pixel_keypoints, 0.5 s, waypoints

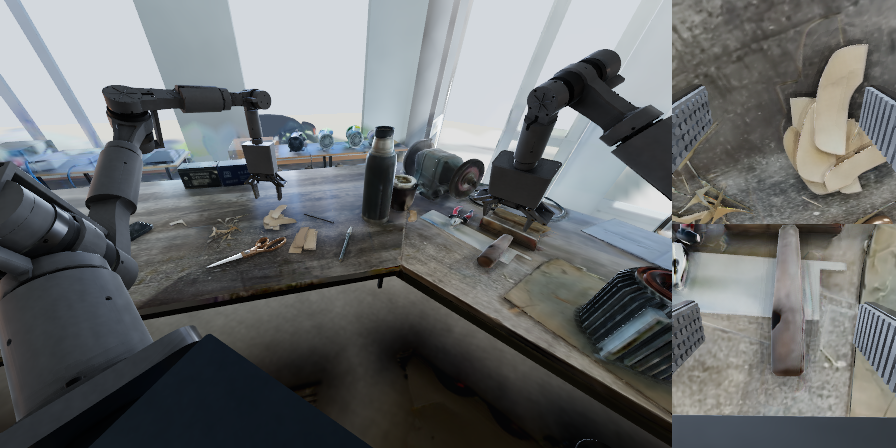R 426 -10 574, 38 52 76, 65 44 -62, 81. L -248 -96 843, 2 83 56, 98 9 -17, 80. Base. Head 29 35. Camera 460, 0 -82 -58

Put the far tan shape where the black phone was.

R679449500 L440413496459461500431458497 E500500
